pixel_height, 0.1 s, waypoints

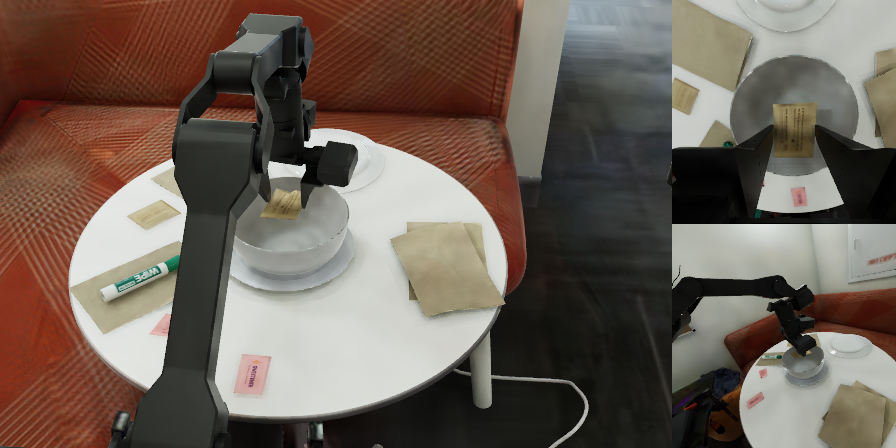R -68 694 945, 1 99 10, 97 1 -26, 46. Camera 790, 0 62 79, 100 0 0

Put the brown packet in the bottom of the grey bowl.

R286207081501500500497
